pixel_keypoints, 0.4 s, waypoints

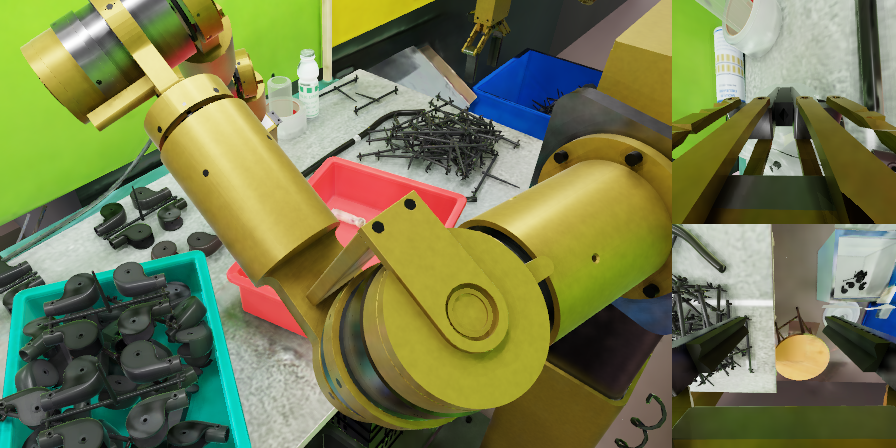R 333 -342 1251, 0 75 66, 64 -51 58, 91. L -157 -138 1092, -9 17 98, 65 76 -7, 0. Camera 670, 1 -74 -67

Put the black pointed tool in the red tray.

R653202500631292500654267500 L418359494424394495418383495
